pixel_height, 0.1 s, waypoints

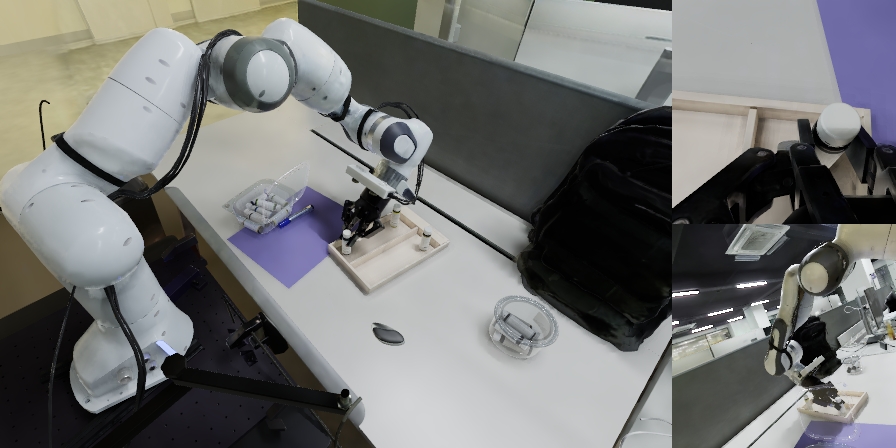R 32 698 651, -54 69 -47, -65 1 76, 23. Camera 753, 0 70 71, 100 0 0

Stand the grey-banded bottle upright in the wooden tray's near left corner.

R348241048501501499477
